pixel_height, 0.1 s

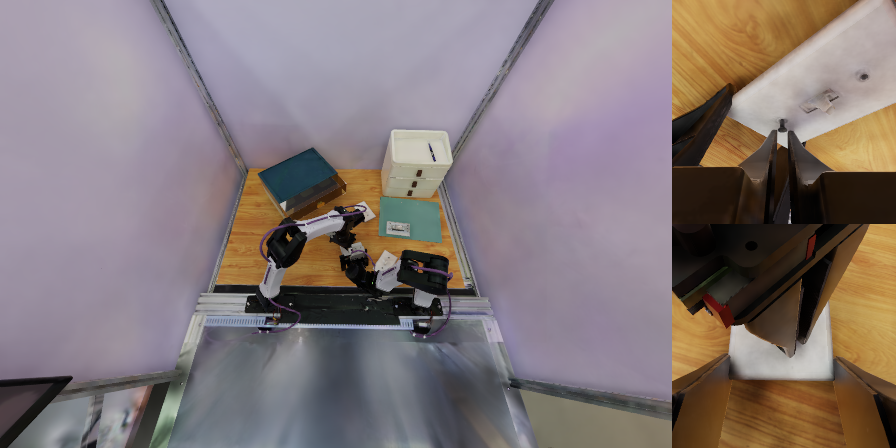R 63 927 375, -25 32 91, 96 -2 27, 69. L 58 910 395, 1 100 -2, 49 1 87, 5. Camera 954, 0 86 50, 100 0 0

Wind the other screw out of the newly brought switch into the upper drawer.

R350255026500500500486 L349247074500498502495
